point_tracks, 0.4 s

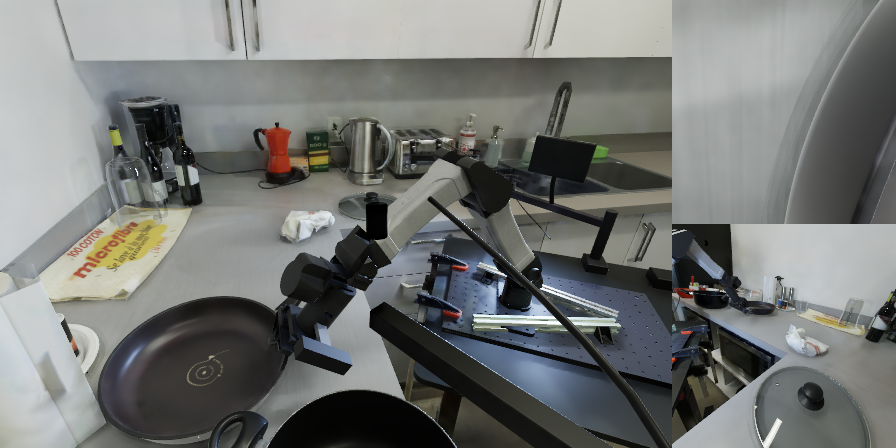R -106 229 694, -57 78 28, -80 -44 -41, 40. Camera 543, 0 -89 -45
0: (315.4, 297.7, 0.661)
1: (294.6, 346.9, 0.707)
2: (267.7, 337.4, 0.682)

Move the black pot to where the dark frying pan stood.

0: (337.9, 262.7, 0.635)
1: (314.5, 316.1, 0.681)
2: (287.5, 305.1, 0.656)
